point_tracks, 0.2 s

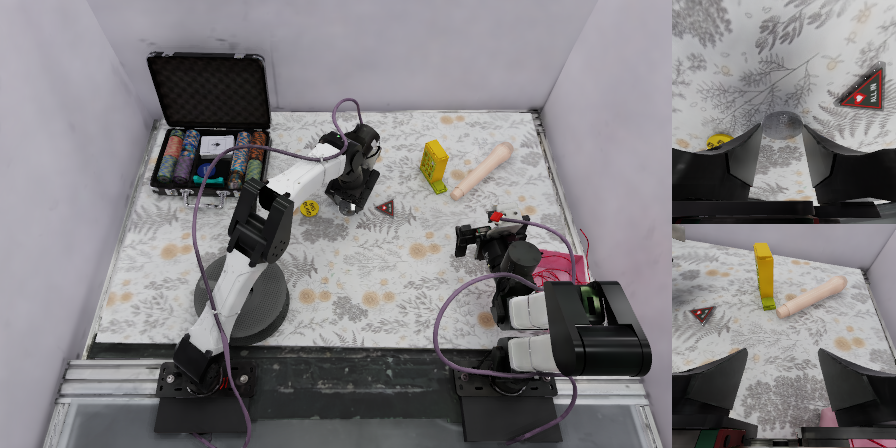R 327 2 980, -11 -76 64, 99 -16 -3, 91. L 34 -53 1104, 14 26 95, 89 38 -24, 52. Camera 943, -2 -51 -86
0: (498.0, 268.8, 0.904)
1: (455.3, 229.0, 0.982)
2: (503.9, 221.0, 0.979)
10: (343.1, 187.1, 0.990)
11: (361.9, 208.5, 1.095)
12: (336.6, 198.0, 1.113)

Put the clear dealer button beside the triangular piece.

0: (498.0, 268.8, 0.904)
1: (455.4, 228.9, 0.981)
2: (504.0, 220.9, 0.979)
10: (343.1, 187.1, 0.990)
11: (359.7, 207.6, 1.097)
12: (338.8, 198.9, 1.111)
